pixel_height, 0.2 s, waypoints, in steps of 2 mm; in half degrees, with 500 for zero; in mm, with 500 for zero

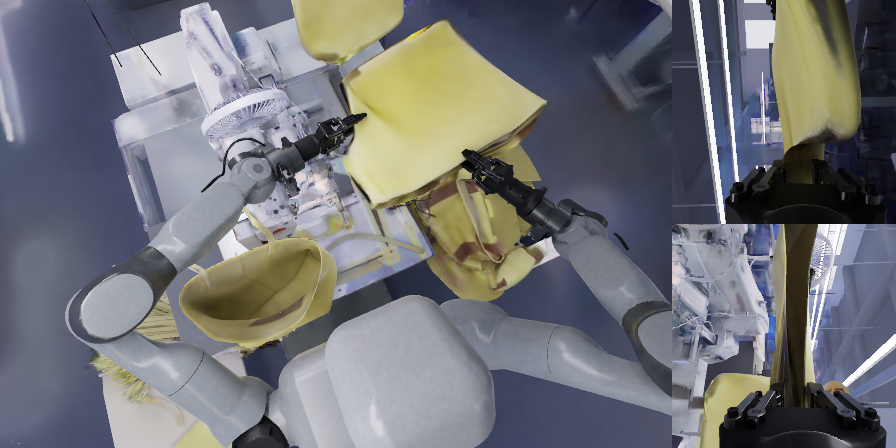R 271 747 362, -76 3 65, -1 -100 3, 25. L 59 753 448, 84 6 53, -6 100 -3, 27. Camera 1594, 0 97 26, 100 0 0

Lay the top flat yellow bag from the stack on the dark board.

R459153423500500499475 L362119420500500500473
